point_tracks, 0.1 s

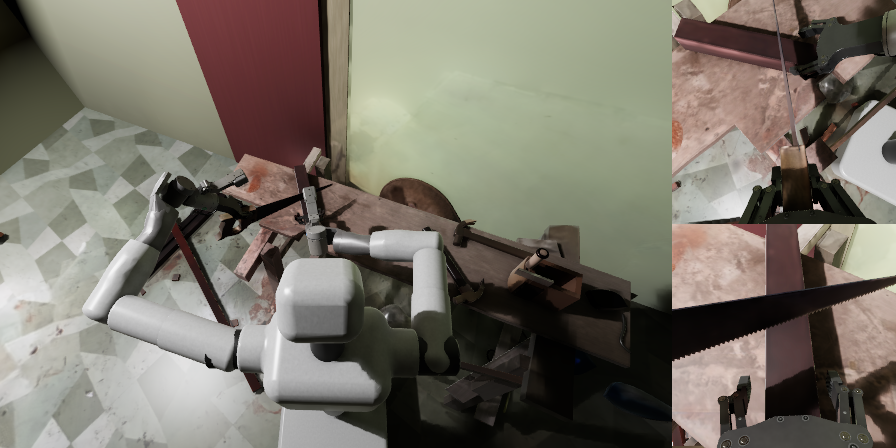R -100 -40 1308, -18 -36 92, 98 -19 11, 72. L -294 -43 1163, 53 16 83, 50 73 -46, 24. Camera 1145, -1 -52 -85
0: (312.9, 224.8, 1.198)
1: (297.0, 215.6, 1.303)
2: (321.2, 211.0, 1.313)
10: (218.0, 203.3, 1.064)
11: (249.9, 215.7, 1.153)
12: (244.7, 206.3, 1.174)

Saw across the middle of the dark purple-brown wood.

0: (313.1, 225.6, 1.210)
1: (298.0, 216.2, 1.315)
2: (321.0, 211.9, 1.325)
10: (218.0, 203.3, 1.064)
11: (248.5, 213.1, 1.159)
12: (246.2, 208.8, 1.168)
